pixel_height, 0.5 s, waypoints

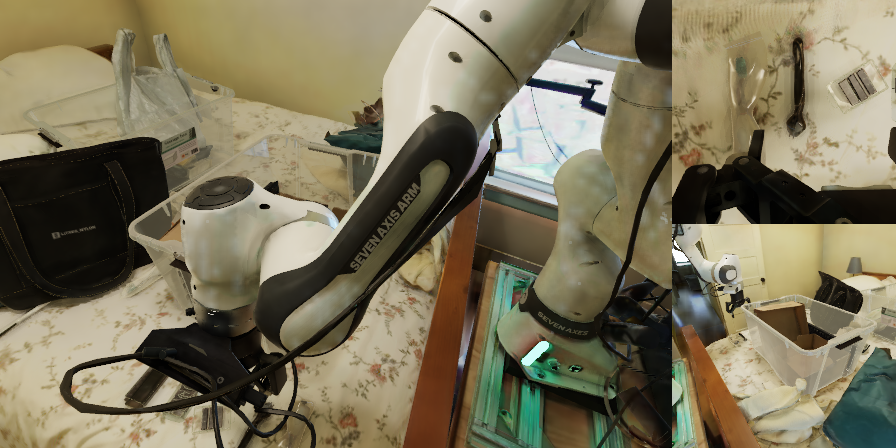R -120 542 273, -4 100 -8, -92 0 39, 87. Camera 716, 3 62 79, 100 -5 0

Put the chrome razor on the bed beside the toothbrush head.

R238388175500500500501
